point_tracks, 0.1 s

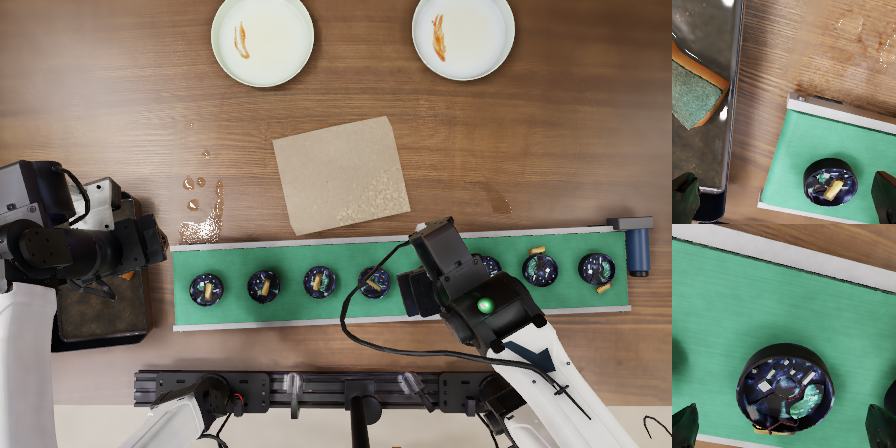R 162 92 677, 0 0 100, 96 -28 0, 83. L -300 39 611, 1 2 100, 95 -31 0, 82. Camera 749, 0 -1 -100
0: (454.8, 291.0, 0.557)
1: (404.0, 288.1, 0.677)
2: (463.4, 270.8, 0.677)
10: (86.9, 253.9, 0.491)
11: (168.6, 239.3, 0.611)
12: (104.0, 260.3, 0.611)

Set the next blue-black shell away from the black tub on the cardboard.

0: (451.0, 289.5, 0.582)
1: (403.3, 288.5, 0.702)
2: (460.9, 271.6, 0.702)
10: (86.9, 253.7, 0.491)
11: (169.0, 239.2, 0.611)
12: (103.7, 260.3, 0.611)
